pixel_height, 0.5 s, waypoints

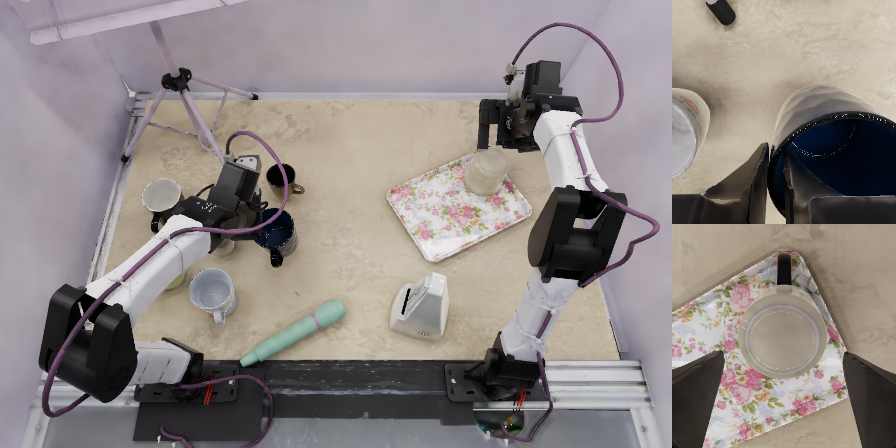R 369 822 636, 0 84 54, 100 2 -2, 86. L -164 855 444, 10 83 55, 99 -11 -2, 8. Camera 966, 0 88 47, 100 0 0

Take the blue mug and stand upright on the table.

R499150133495500498501 L250242091489501507492
